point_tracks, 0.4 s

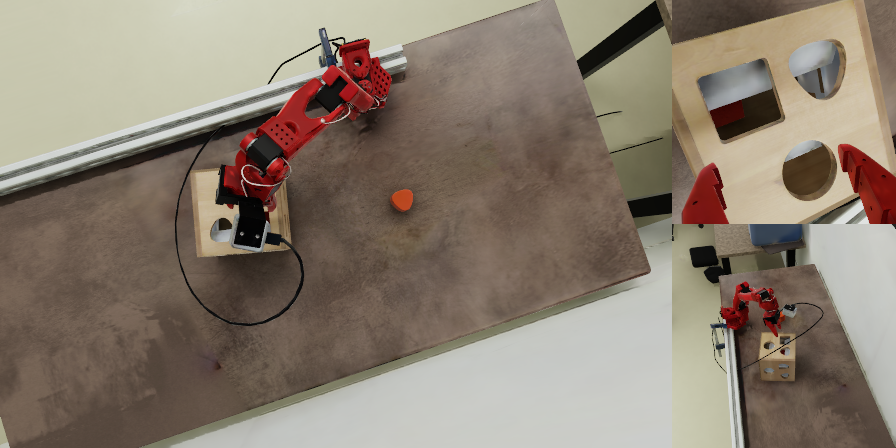R -133 -27 794, -33 36 87, -94 -11 -31, 49. Camera 989, 1 -5 -100
0: (263.0, 168.5, 0.690)
1: (268.4, 208.5, 0.805)
2: (221.7, 202.7, 0.783)

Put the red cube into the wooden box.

0: (263.4, 156.7, 0.676)
1: (265.3, 201.3, 0.789)
2: (218.5, 193.5, 0.766)
